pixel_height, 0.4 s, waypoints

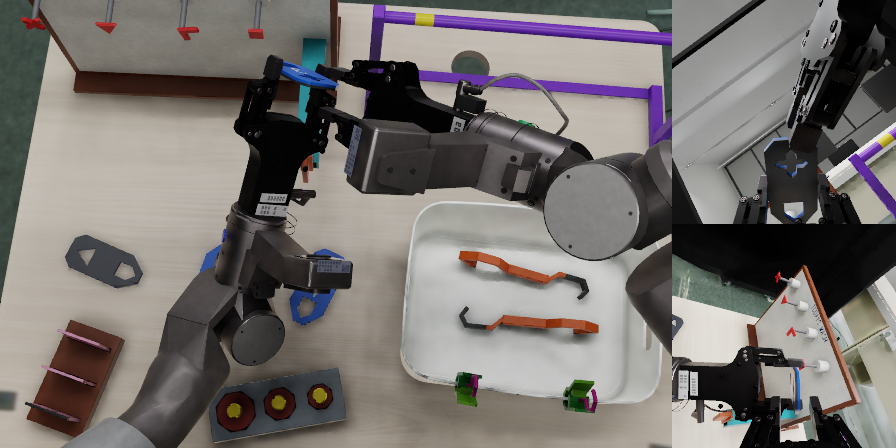R 2 661 313, -74 43 51, 23 -56 80, 27. L -36 698 351, 27 -56 78, 83 54 10, 44. Camera 975, 0 96 28, 100 0 0

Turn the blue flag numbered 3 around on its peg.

R323089308500500500499 L298076277500500500489
